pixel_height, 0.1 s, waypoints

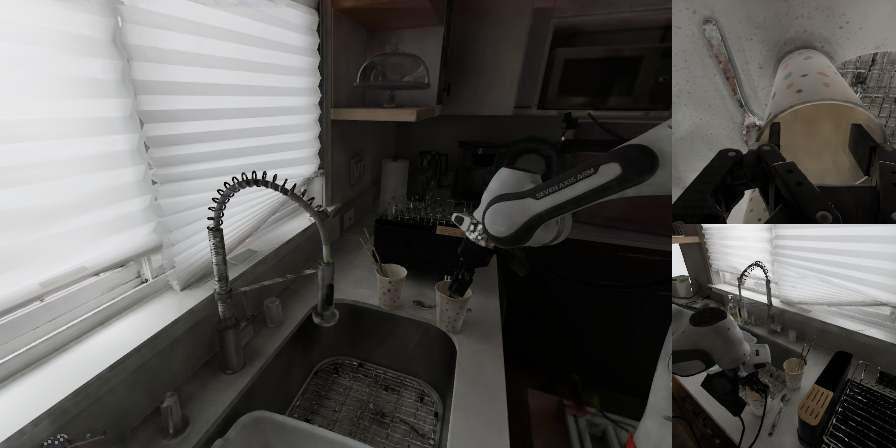R 296 464 708, -26 96 12, -39 1 -92, 52. Camera 558, 0 36 93, 100 0 0

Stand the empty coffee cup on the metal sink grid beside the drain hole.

R452298085498502499499
